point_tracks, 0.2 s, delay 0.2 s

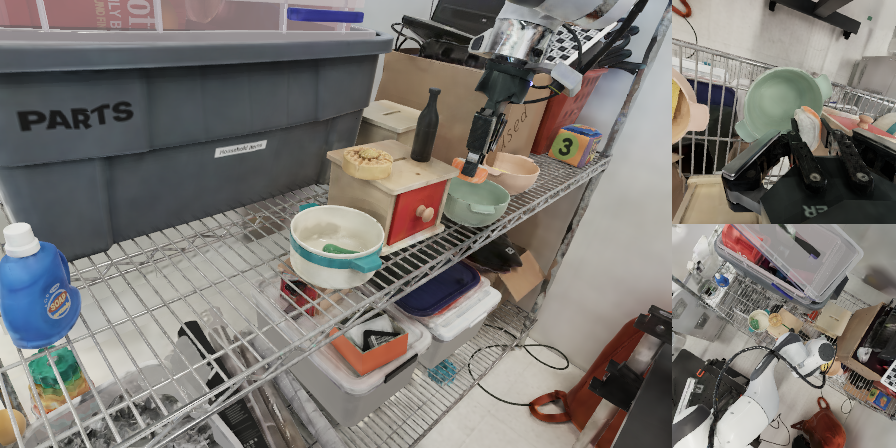R 224 -92 694, -25 91 34, -48 19 -86, 31. Camera 353, 10 -85 -51
0: (500.1, 94.4, 0.653)
1: (475.1, 167.0, 0.716)
2: (468.9, 169.2, 0.672)

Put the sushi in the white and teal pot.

0: (519.2, 42.1, 0.562)
1: (490.0, 130.7, 0.615)
2: (489.0, 131.8, 0.597)
